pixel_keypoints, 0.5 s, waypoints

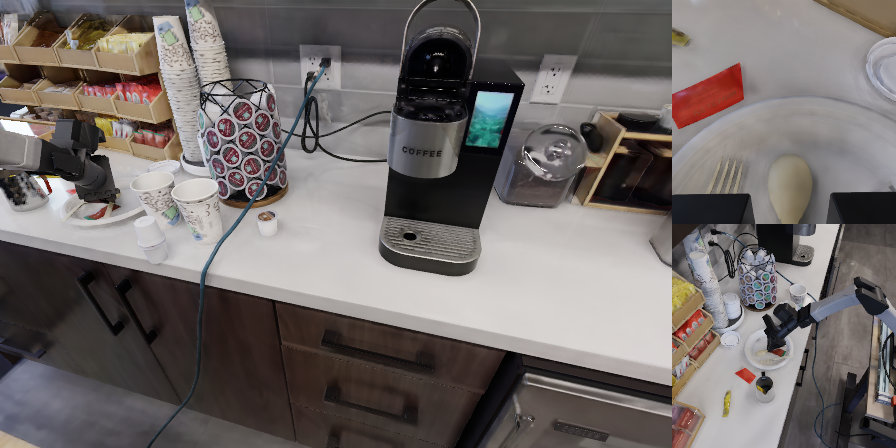R -572 -59 828, -33 5 94, 92 -22 33, 8. Camera 453, 0 -81 -59

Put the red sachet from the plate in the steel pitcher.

R247420446264429456273427452
